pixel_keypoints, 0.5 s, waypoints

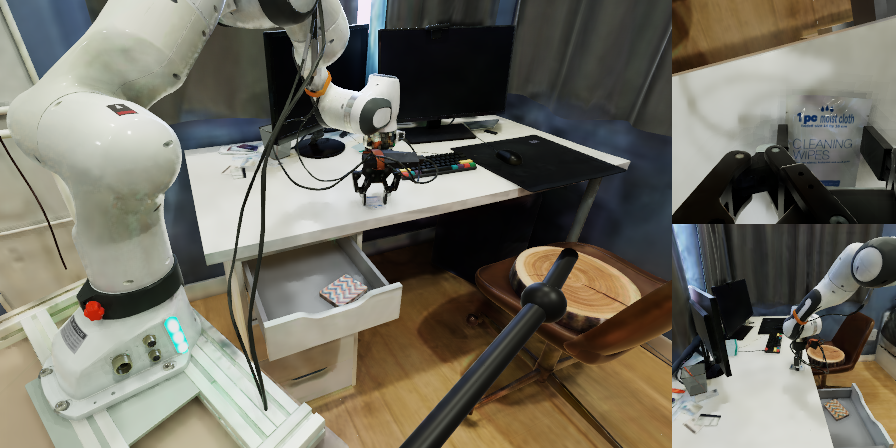R 112 -65 1098, -2 86 50, -99 5 -12, 57. Camera 523, 0 -86 -52

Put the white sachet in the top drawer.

R540412509549469508526470510
